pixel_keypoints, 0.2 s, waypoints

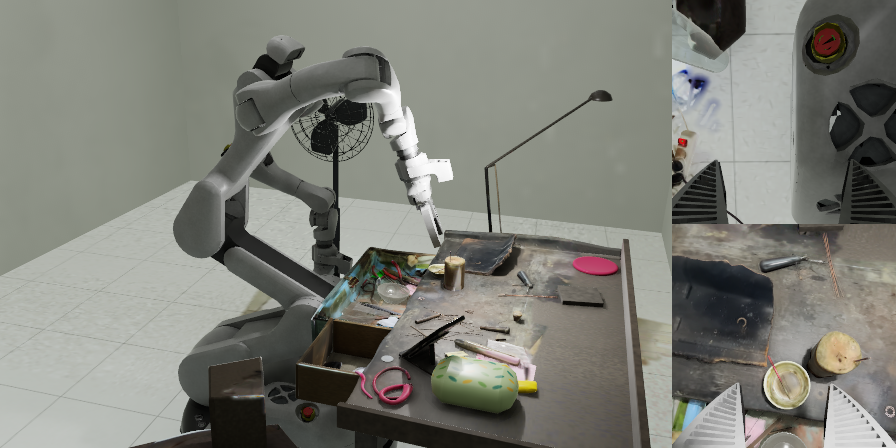R 279 34 1874, 35 90 26, -21 34 -92, 82. L -38 294 2364, 0 94 35, -30 33 -90, 119. Base. Camera 791, 0 -94 -34

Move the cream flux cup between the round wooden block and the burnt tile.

done
